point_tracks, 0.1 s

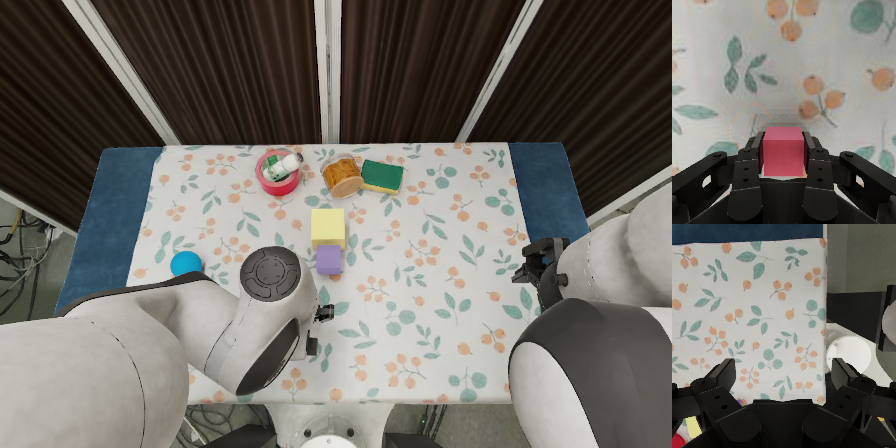R 239 115 454, 3 40 92, -3 92 -40, 85. L -68 183 715, 2 39 92, -100 -4 4, 32. Camera 773, -2 -39 -92
0: (584.3, 294.2, 0.345)
1: (520.1, 274.9, 0.475)
2: (534.9, 360.4, 0.433)
10: (293.8, 305.7, 0.605)
11: (288.3, 316.2, 0.716)
12: (314.6, 317.5, 0.714)

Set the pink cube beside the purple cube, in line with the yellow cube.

10: (292.2, 304.6, 0.596)
11: (295.1, 316.0, 0.707)
12: (305.3, 316.6, 0.706)
